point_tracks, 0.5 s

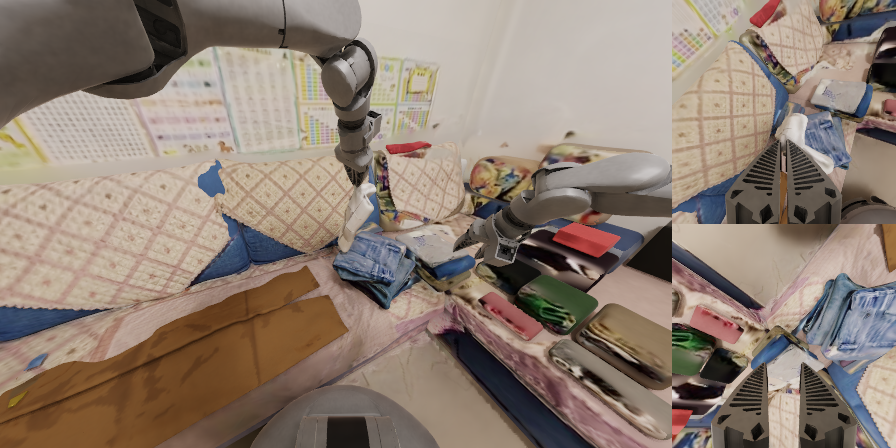R 441 94 645, 10 46 88, -91 -31 26, 59. L 69 -140 640, 13 37 92, 78 54 -33, 8. Base. Camera 705, 0 -87 -50
0: (487.9, 237.9, 0.539)
1: (479.5, 256.1, 0.635)
2: (453.8, 247.9, 0.656)
10: (355.3, 157.5, 0.530)
11: (360.1, 184.2, 0.635)
12: (353.3, 180.3, 0.645)
base: (0.000, 0.000, 0.000)

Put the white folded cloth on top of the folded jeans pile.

0: (488.0, 237.9, 0.539)
1: (479.6, 256.0, 0.635)
2: (453.8, 247.9, 0.656)
10: (355.3, 157.6, 0.530)
11: (359.0, 183.8, 0.637)
12: (354.2, 181.0, 0.643)
base: (0.008, -0.021, -0.043)
